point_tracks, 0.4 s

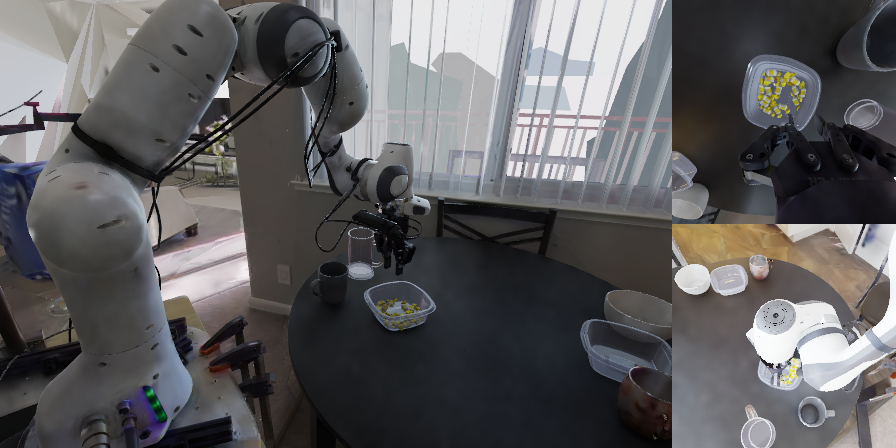R 161 123 971, 3 92 38, -58 -29 76, 42. Camera 611, 1 -92 -38
0: (394.6, 228.5, 0.926)
1: (401.2, 272.2, 0.948)
2: (385.7, 263.6, 0.995)

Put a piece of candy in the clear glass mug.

0: (405.1, 234.2, 0.928)
1: (409.7, 277.8, 0.951)
2: (394.0, 268.6, 0.998)
